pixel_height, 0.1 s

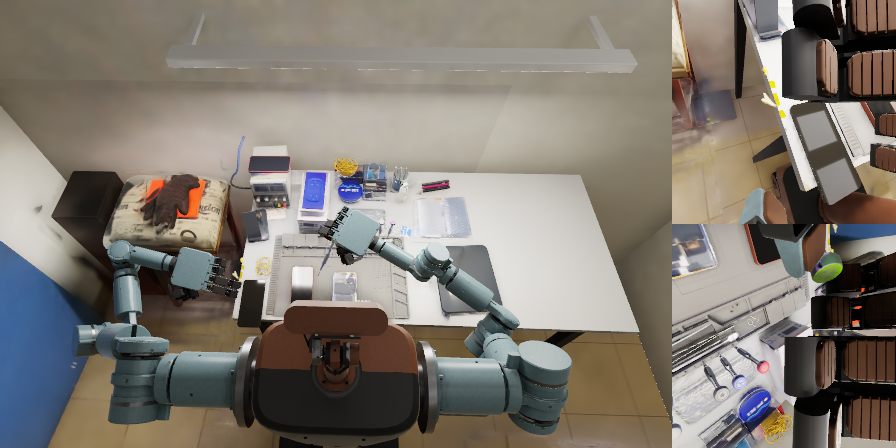R -18 1060 631, -18 93 32, 58 37 -73, 8, tips -69 -81 98, -73 -108 109, -43 -100 95, -14 -82 61, 5 -92 53. L -375 1141 511, -4 96 27, 99 0 14, 88, tips -76 64 114, -93 162 114, -70 177 111, -12 82 61, 8 92 53. Camera 1271, -1 84 54, 100 1 0

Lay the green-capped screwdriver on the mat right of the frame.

R338238187501494495498t499500501i500500500m500501499r500500500 L214288130500500500502t501500500i500500500m500499500r500500500l500500500
